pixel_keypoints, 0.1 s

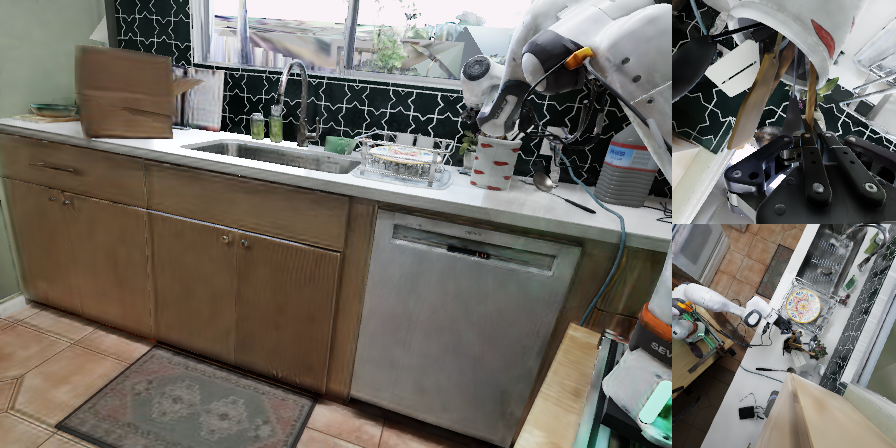R 500 -364 1266, 40 13 91, -88 32 34, 5. Camera 286, 10 -93 -35

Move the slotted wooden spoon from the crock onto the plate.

R642311492645331495640334492
